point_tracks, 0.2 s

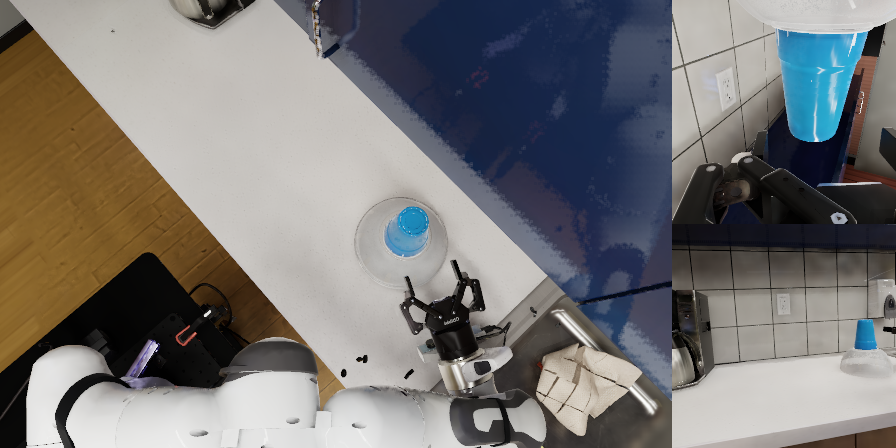R 170 79 1019, -32 -94 6, -95 32 -5, 87. Camera 1174, -1 -23 -97
0: (451.1, 330.2, 1.012)
1: (456.5, 258.1, 1.022)
2: (401.7, 276.9, 1.016)

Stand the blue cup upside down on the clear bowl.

0: (457.6, 340.6, 0.982)
1: (461.7, 266.0, 0.991)
2: (405.9, 286.8, 0.983)
